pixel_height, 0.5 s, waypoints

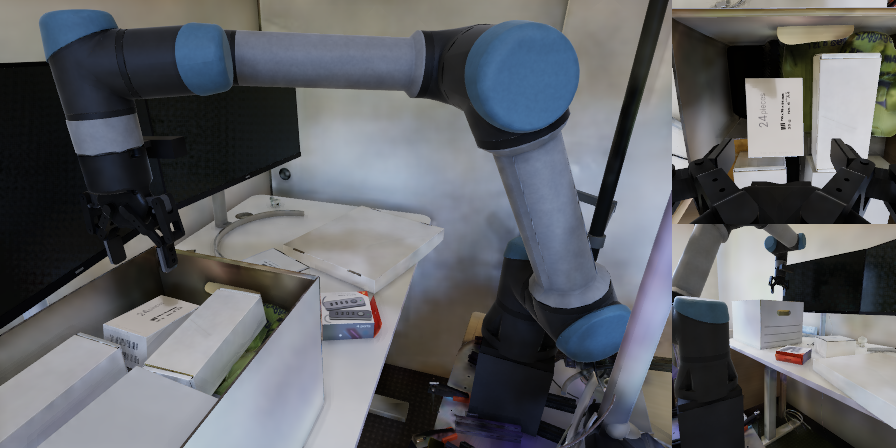R -263 276 487, 7 100 -4, 93 -8 -36, 85. Camera 588, 0 41 91, 100 0 0

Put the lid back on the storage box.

R163228353494499513501
